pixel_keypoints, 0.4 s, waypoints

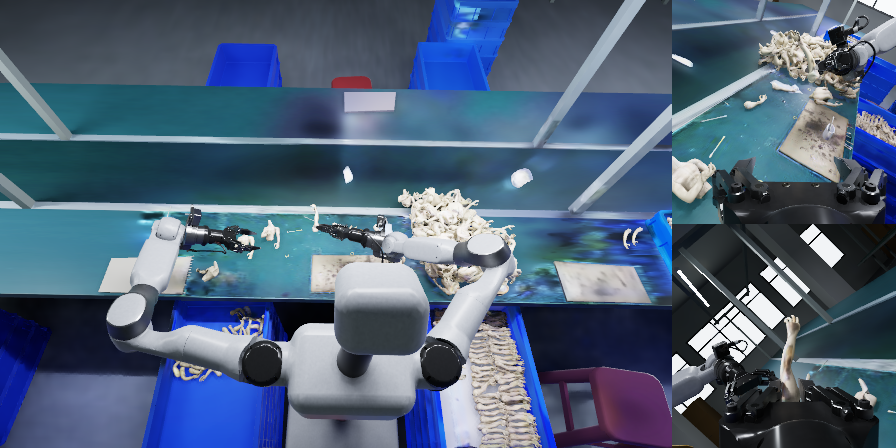R -70 8 1311, -97 -22 9, 14 -22 97, 18. L -287 61 1309, 87 12 47, 34 56 -76, 87. Camera 1332, 1 -52 -85

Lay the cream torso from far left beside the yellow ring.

R513514500481504507482503493 L367517497396554511398516507
